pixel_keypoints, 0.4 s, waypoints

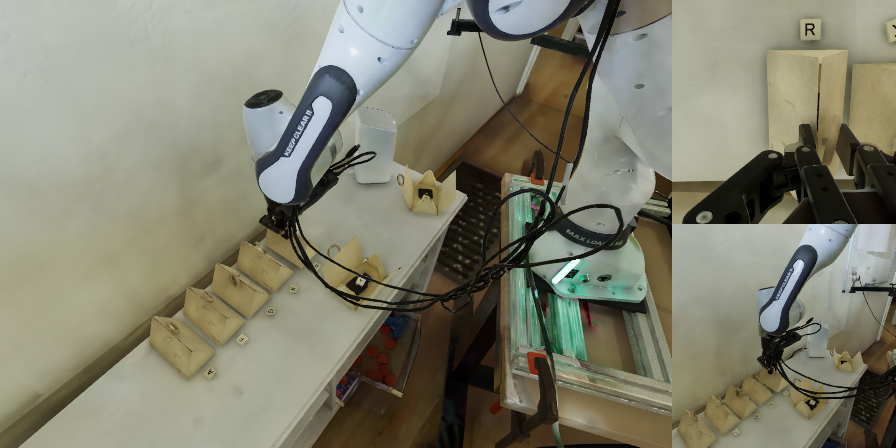R -114 15 894, 3 67 75, -62 60 -51, 23. Camera 764, 0 -66 -75

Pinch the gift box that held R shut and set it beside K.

R444459512453509504447516517
